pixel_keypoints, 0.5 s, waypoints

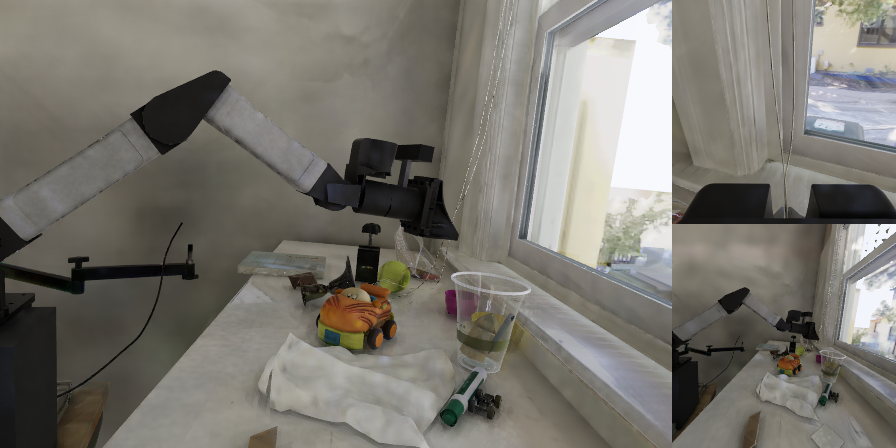R 208 22 773, 93 13 34, 32 15 -93, 2. Camera 238, 8 -99 -14

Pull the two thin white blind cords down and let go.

R552527507607542504612546511
